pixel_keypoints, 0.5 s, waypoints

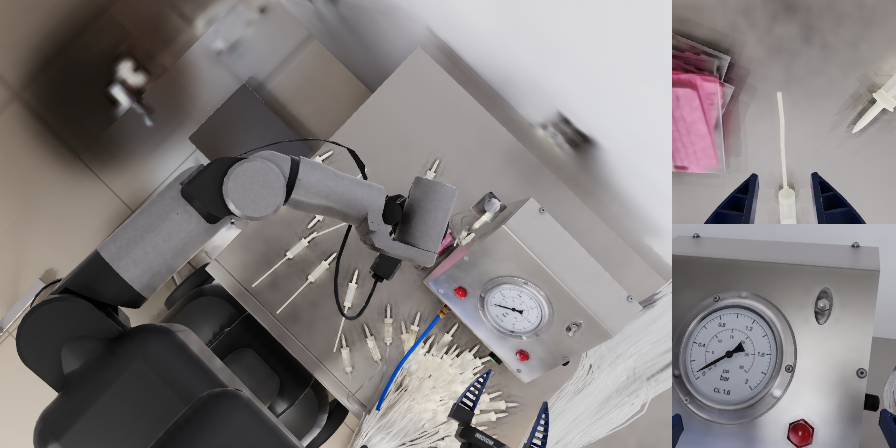R 295 281 1011, 47 -82 32, 87 50 -1, 102. L 137 -7 1154, 3 -2 100, -87 -49 2, 28. Camera 1232, 1 -5 -100

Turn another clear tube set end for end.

L575460514569447513593467507
